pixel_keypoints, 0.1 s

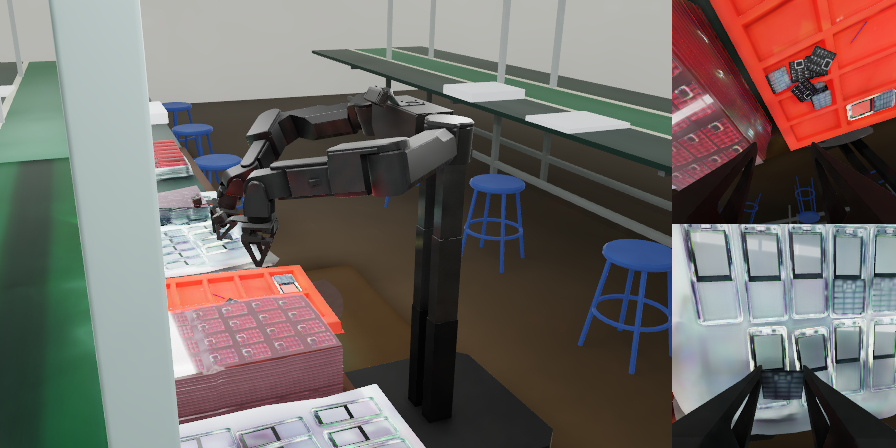R -353 27 2074, -32 90 30, -38 -41 83, 47. L -172 75 1588, 0 94 34, 8 -34 94, 62. Base. Camera 812, 0 -94 -34

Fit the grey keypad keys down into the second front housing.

R396461501386520503382507499 L424475500429537502422560498 B500500500
